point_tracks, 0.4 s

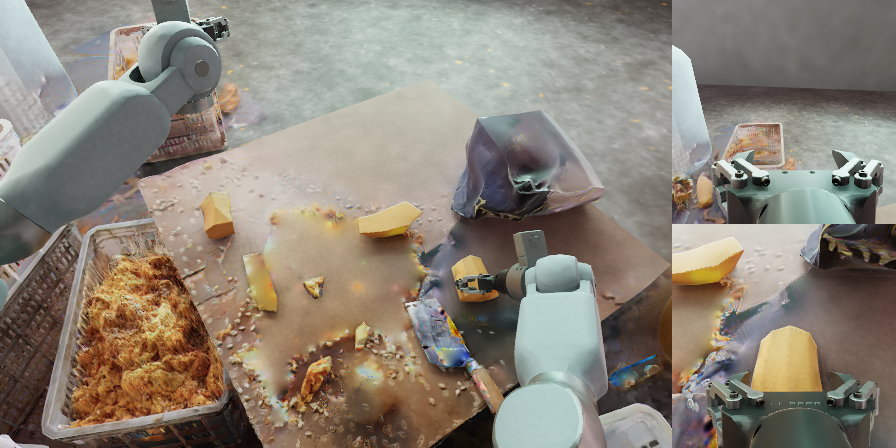R 310 127 999, -16 11 98, 98 -9 17, 95. L -263 -353 802, -23 -52 82, 97 -18 16, 93. Camera 866, 0 -65 -76
0: (504.5, 282.1, 0.881)
1: (451.8, 284.4, 0.990)
2: (500.1, 278.5, 1.009)
10: (185.3, 37.8, 0.704)
11: (220.5, 21.9, 0.811)
12: (155.2, 29.1, 0.793)

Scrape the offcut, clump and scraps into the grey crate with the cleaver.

0: (506.9, 278.5, 0.867)
1: (452.9, 281.2, 0.975)
2: (502.1, 275.1, 0.995)
10: (185.4, 37.7, 0.703)
11: (220.7, 21.8, 0.811)
12: (154.9, 29.0, 0.793)
